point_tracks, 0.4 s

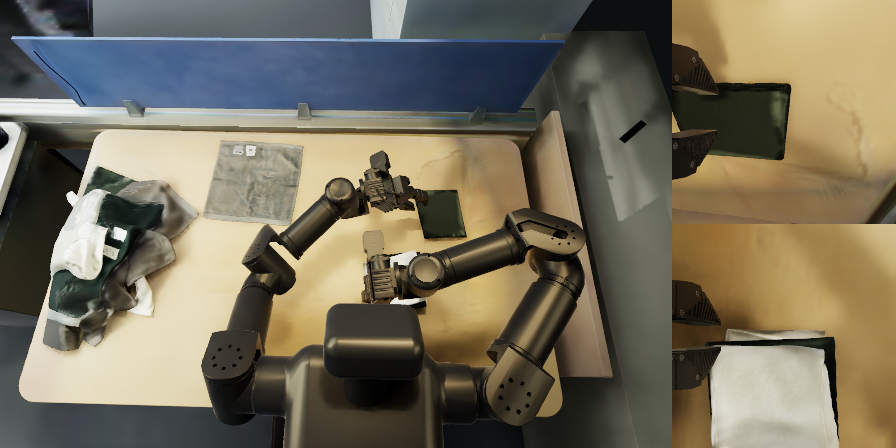R 108 202 1067, 0 36 93, 99 -9 4, 21. L 251 -62 1195, 58 20 79, 80 -32 -51, 34. Camera 1200, 0 -36 -93
0: (380.2, 288.6, 0.956)
1: (368.1, 298.5, 1.067)
2: (382.9, 297.0, 1.068)
10: (400.3, 193.3, 1.101)
11: (426.0, 200.6, 1.182)
12: (409.9, 206.7, 1.209)

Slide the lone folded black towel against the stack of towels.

0: (380.3, 288.6, 0.956)
1: (368.2, 298.4, 1.067)
2: (382.9, 296.9, 1.068)
10: (401.3, 197.9, 1.123)
11: (426.4, 204.7, 1.205)
12: (410.8, 210.6, 1.232)
